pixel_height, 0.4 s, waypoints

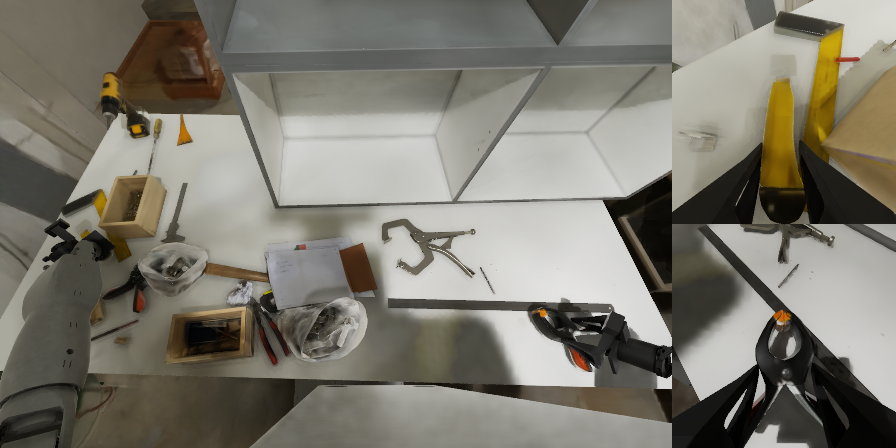R 595 740 84, -50 73 46, 66 -2 75, 62. L -718 764 320, -49 76 42, 63 -1 77, 40. Base. Head 0 62. Camera 797, 0 88 47, 100 0 0

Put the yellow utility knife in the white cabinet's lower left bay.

R575331072499501500460 L089244062501500501460 B500500500
